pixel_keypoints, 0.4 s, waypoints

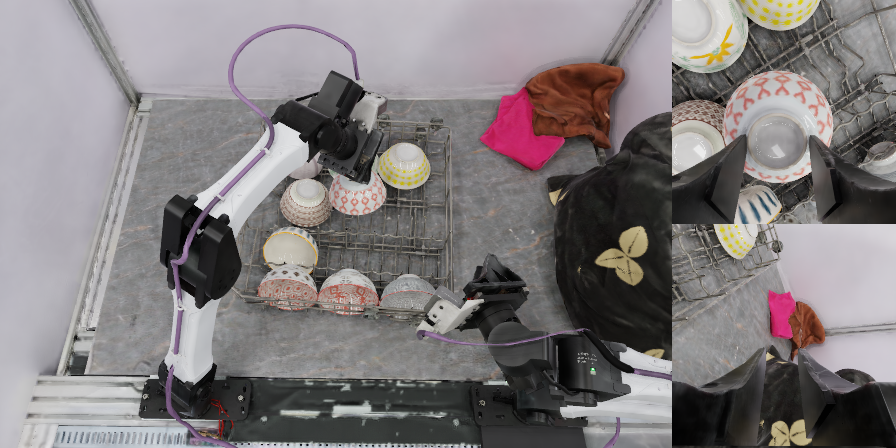R 242 69 799, -27 -73 63, 30 -68 -67, 29. L 39 -104 969, 46 8 89, 78 44 -44, 50. Camera 978, -2 -48 -88

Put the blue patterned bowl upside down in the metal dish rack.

R683664513641584516653558521 L494407524528423531515413513
